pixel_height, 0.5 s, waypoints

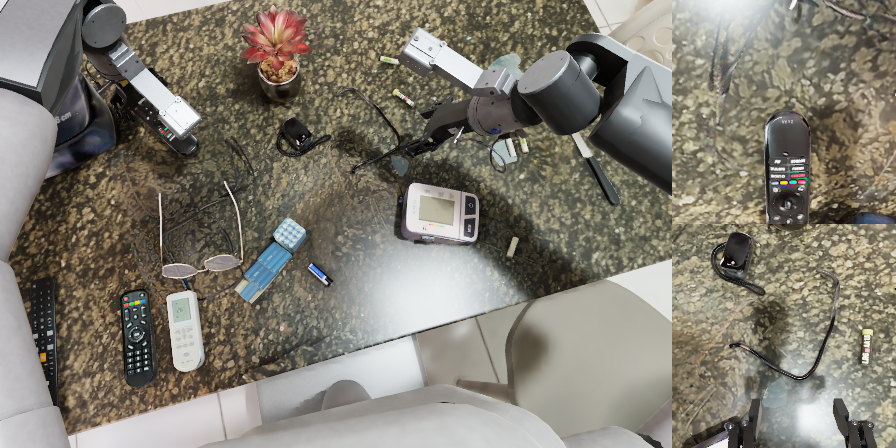R 138 637 342, -42 86 27, 55 0 84, 62. L -332 679 412, -13 99 11, -66 0 -75, 62. Camera 748, 0 96 27, 100 0 0

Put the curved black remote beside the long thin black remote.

R419130112500500500499 L157120022500500501461
